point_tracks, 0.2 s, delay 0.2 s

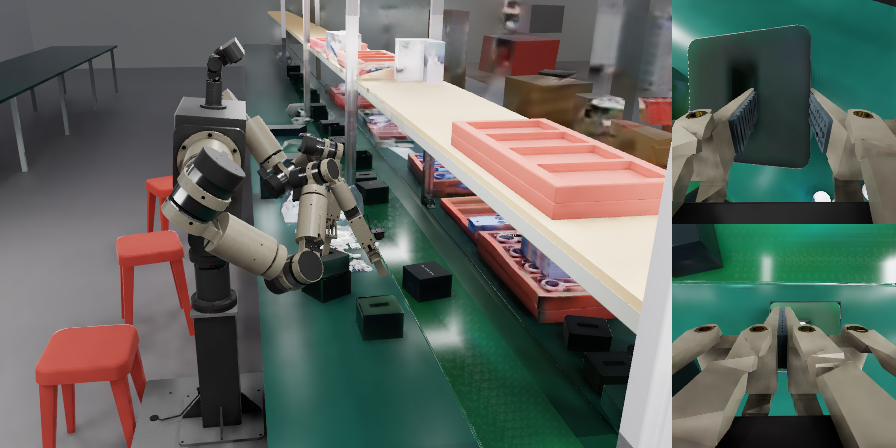R 121 123 1709, 43 82 37, 14 34 -93, 0. L -46 86 1931, -16 98 -13, -60 1 80, 38. Camera 858, 0 -94 -34
0: (362.6, 233.4, 1.664)
1: (380.9, 268.9, 1.718)
2: (382.4, 272.0, 1.699)
10: (327.0, 213.6, 1.946)
11: (314.9, 252.5, 1.954)
12: (326.3, 253.1, 1.908)

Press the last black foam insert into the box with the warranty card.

0: (362.5, 233.3, 1.665)
1: (380.8, 268.8, 1.718)
2: (382.4, 272.0, 1.699)
10: (326.7, 214.4, 1.941)
11: (318.7, 253.7, 1.938)
12: (322.6, 254.1, 1.922)
